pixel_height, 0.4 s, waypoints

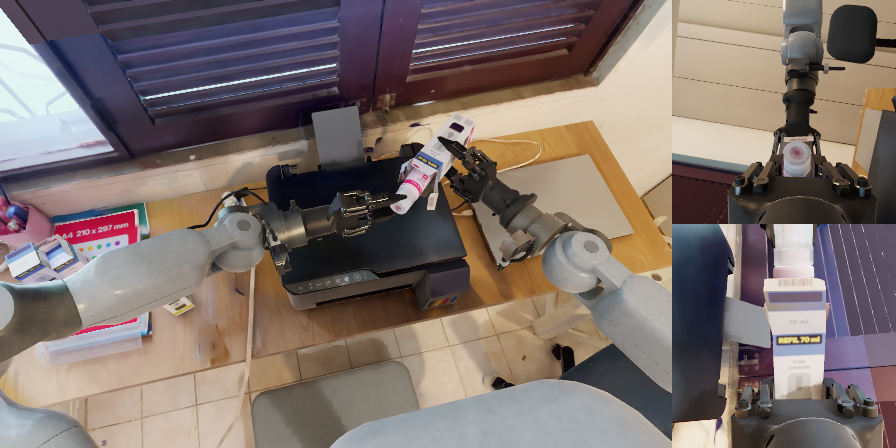R 196 666 477, -62 10 78, 1 -99 14, 50. L 111 652 353, 97 0 24, 4 99 -16, 33. Camera 985, 0 90 43, 100 0 0

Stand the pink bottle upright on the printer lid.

R448146312497504505497 L375225344492500500489
